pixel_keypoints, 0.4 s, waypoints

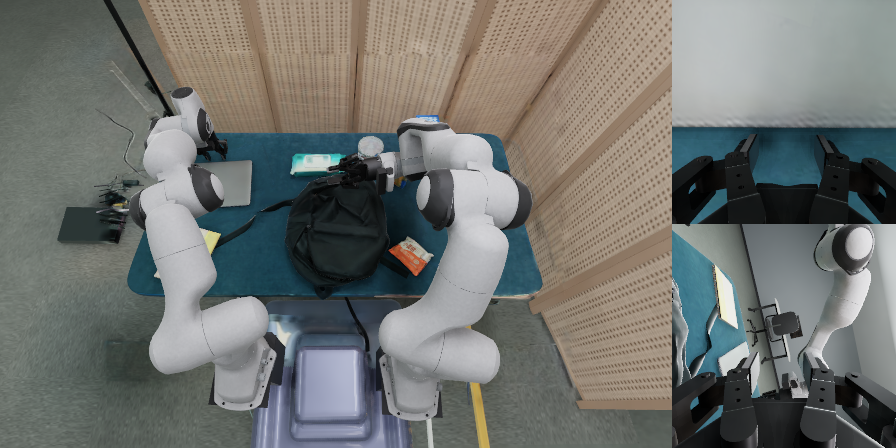R -11 -155 1119, -98 18 -8, -6 -65 -76, 40. L -483 -270 1397, 2 45 89, -100 6 -1, 50. Camera 1134, -1 -46 -89

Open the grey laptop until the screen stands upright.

R533419499497440503496416496 L369379499369409499389407500
